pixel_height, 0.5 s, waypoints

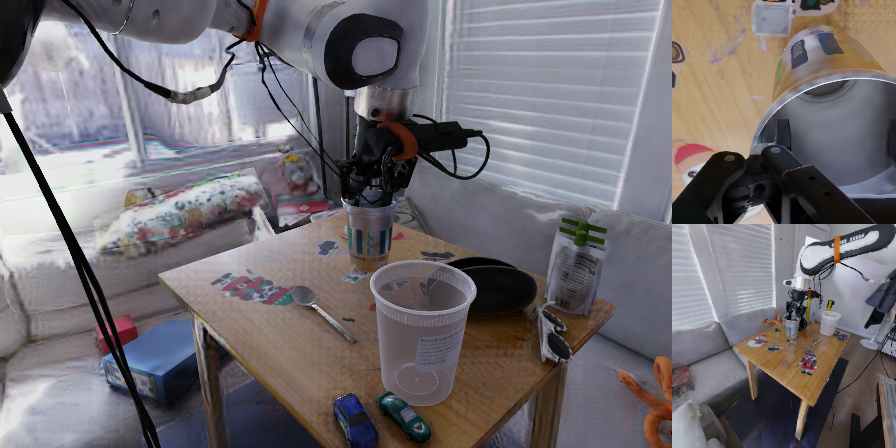R 51 263 702, -10 97 20, -91 -1 -42, 59. Camera 392, -1 38 92, 100 3 0

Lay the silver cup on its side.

R358204133479489488501
